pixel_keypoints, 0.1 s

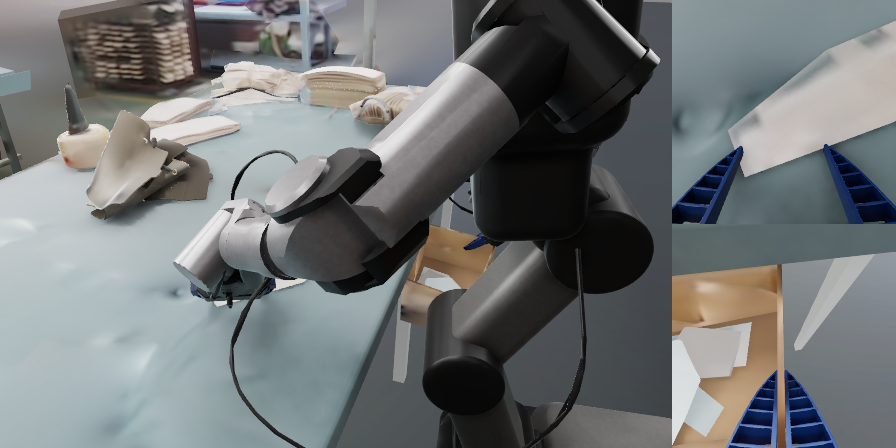R 339 57 1309, -54 49 69, 51 -46 73, 5. L -185 135 971, -8 39 92, 99 -7 12, 83. Camera 603, 0 -87 -49

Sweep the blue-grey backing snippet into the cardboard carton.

R669499500631536502633531498 L414572518447595517390603516
